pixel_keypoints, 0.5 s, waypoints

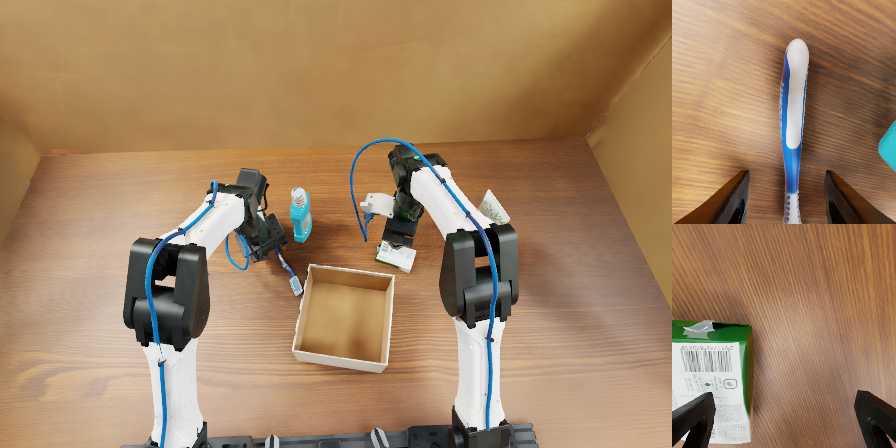R 152 17 916, -1 47 88, 28 -84 46, 80. L -149 65 918, 23 45 86, 86 -51 4, 42. Camera 854, 1 -49 -87

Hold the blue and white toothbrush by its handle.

R574503450560564459569512456 L419505498449528498429546499
